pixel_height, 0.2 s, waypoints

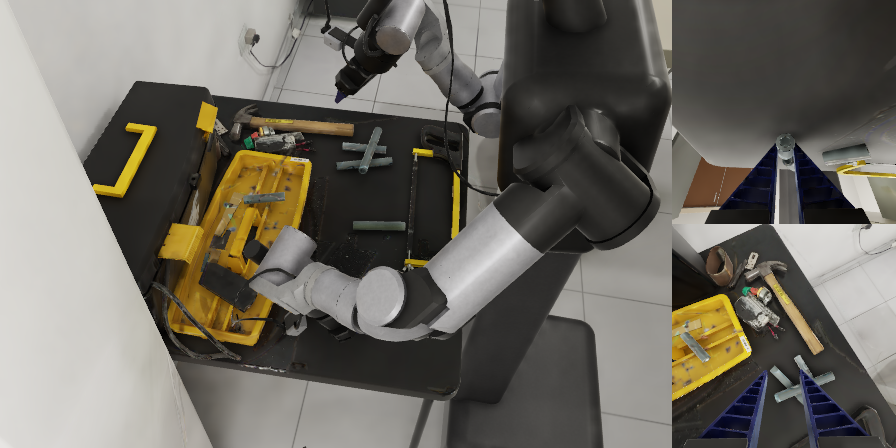R 21 873 1072, -43 84 33, 60 0 80, 39. L 65 1064 597, 49 87 8, -14 0 99, 19. Camera 1080, 1 78 63, 100 -1 0

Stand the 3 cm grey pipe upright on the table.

R343095208499501500499 L364326017499501500486
